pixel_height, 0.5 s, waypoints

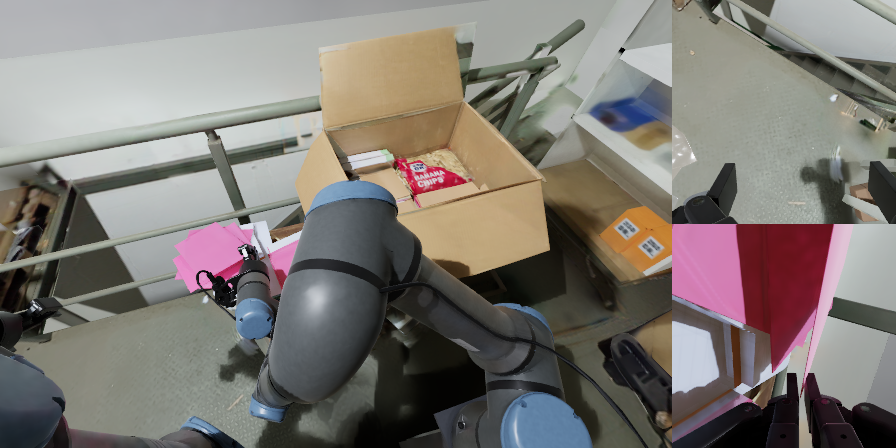R -240 762 477, -25 48 84, -35 -86 38, 7. L -631 651 216, -30 89 35, 64 -9 77, 88. Camera 842, 0 80 60, 100 0 0

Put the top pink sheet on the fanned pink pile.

R254255067496500498515 L036330191500500500500
